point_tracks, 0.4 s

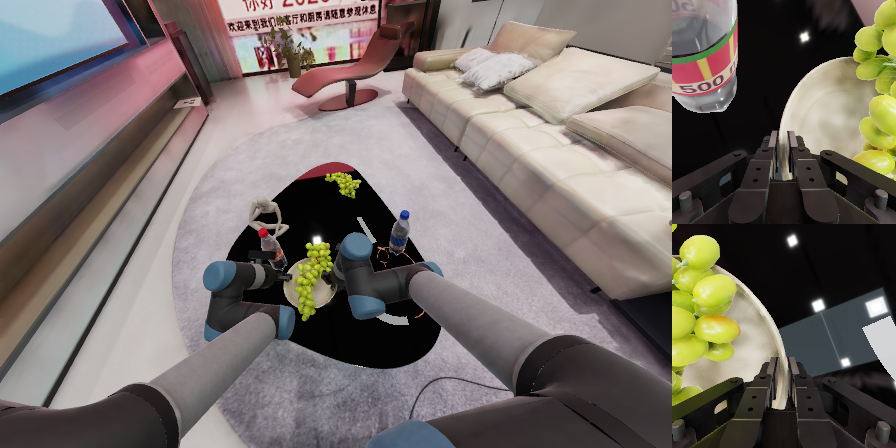R 0 223 756, -18 59 79, 95 32 -2, 10. L -182 195 792, 40 23 89, 91 -2 -41, 8. Camera 781, -8 -65 -76
0: (343.1, 273.4, 0.661)
1: (332.1, 285.8, 0.756)
2: (340.1, 288.5, 0.756)
10: (264.0, 276.2, 0.686)
11: (289.9, 277.0, 0.786)
12: (283.6, 276.4, 0.798)

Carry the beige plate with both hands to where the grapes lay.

0: (335.3, 273.9, 0.675)
1: (326.7, 286.5, 0.770)
2: (332.1, 288.3, 0.769)
10: (258.1, 276.1, 0.700)
11: (283.4, 276.9, 0.802)
12: (279.1, 276.5, 0.810)
